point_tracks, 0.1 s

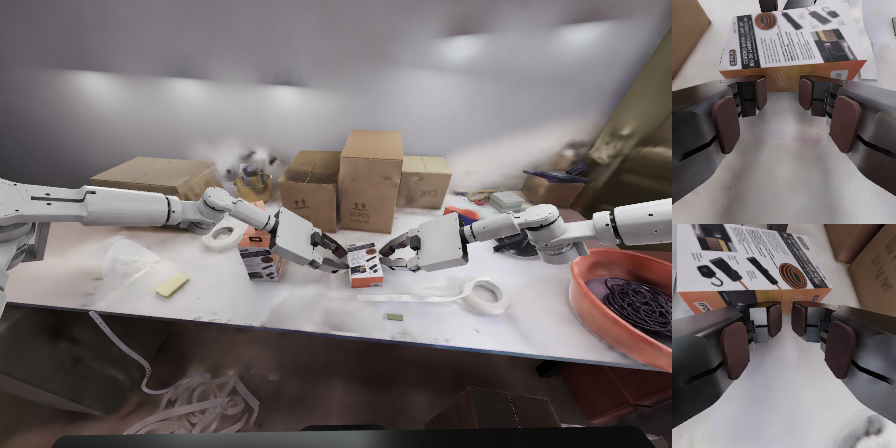R 166 123 817, -64 32 70, 23 -79 57, 24. L 28 134 804, 73 44 53, 6 73 -68, 51. Base. Camera 638, -2 -79 -62
0: (411.4, 250.5, 0.733)
1: (381.4, 263.7, 0.804)
2: (382.9, 253.1, 0.829)
10: (317.9, 248.9, 0.741)
11: (344.8, 270.5, 0.780)
12: (343.2, 253.7, 0.828)
base: (0.000, 0.000, 0.000)

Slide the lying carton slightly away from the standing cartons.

0: (412.7, 250.6, 0.734)
1: (382.6, 263.9, 0.805)
2: (384.0, 253.2, 0.830)
10: (316.4, 249.5, 0.742)
11: (343.3, 271.1, 0.781)
12: (342.0, 254.4, 0.829)
